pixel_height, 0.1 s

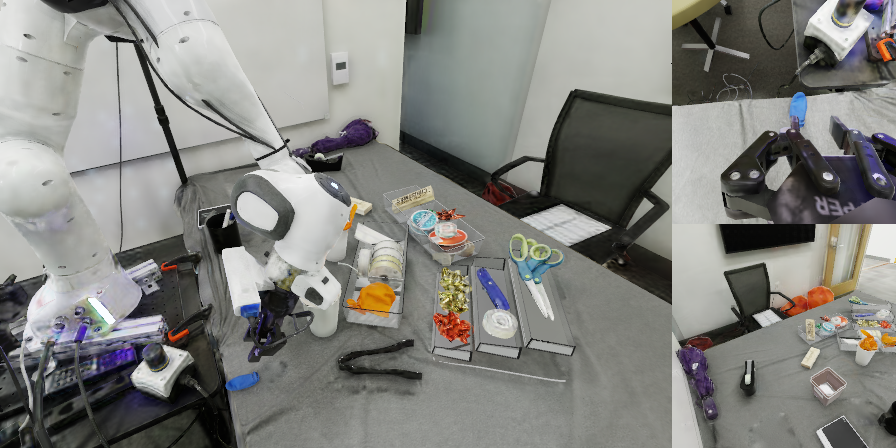R -185 539 399, -49 86 -16, -37 -3 93, 43. Camera 623, -3 57 82, 100 6 0

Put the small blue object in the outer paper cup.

R256350078497501497499
